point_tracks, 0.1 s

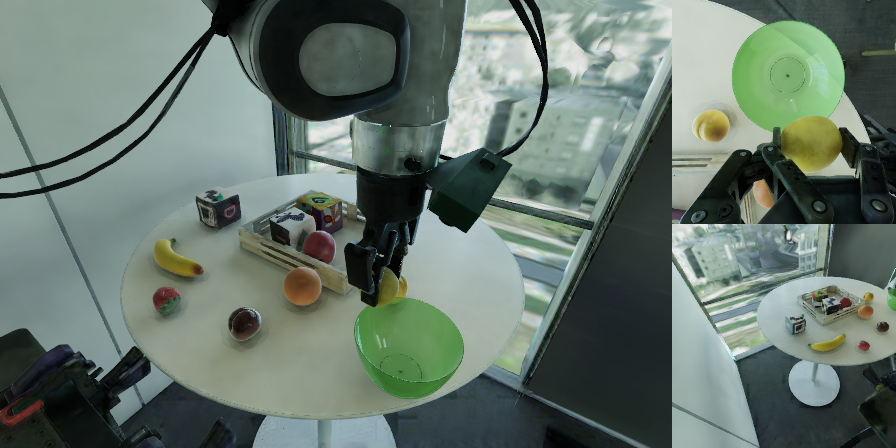R 59 79 429, 0 85 52, -58 42 -69, 59. Camera 449, 2 -87 -50
0: (388.8, 202.9, 0.367)
1: (395.2, 268.7, 0.457)
2: (365.5, 302.3, 0.402)

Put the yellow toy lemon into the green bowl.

0: (423.9, 220.8, 0.373)
1: (415.6, 292.6, 0.446)
2: (403.1, 309.1, 0.418)
